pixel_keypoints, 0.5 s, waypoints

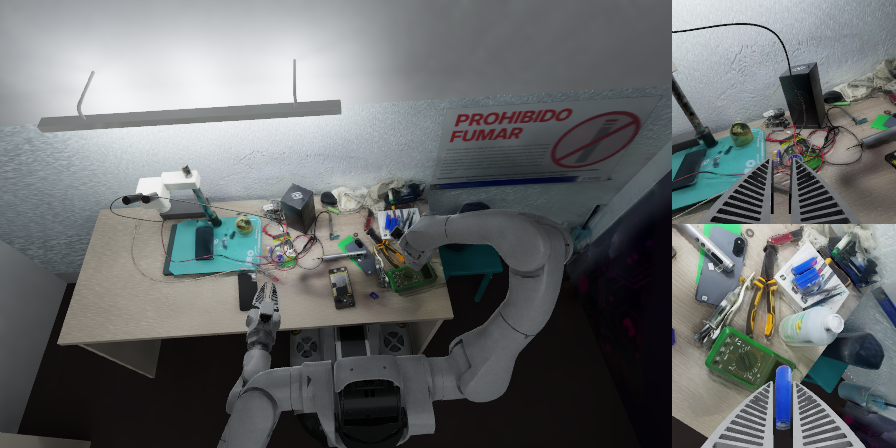R 278 110 1294, 21 18 96, 63 -78 0, 16. L -222 208 1274, -3 -59 81, 97 19 18, 17. Camera 1367, -2 -53 -85

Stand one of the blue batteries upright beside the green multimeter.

R577569553585592531587582537 L429636500440595501426592499
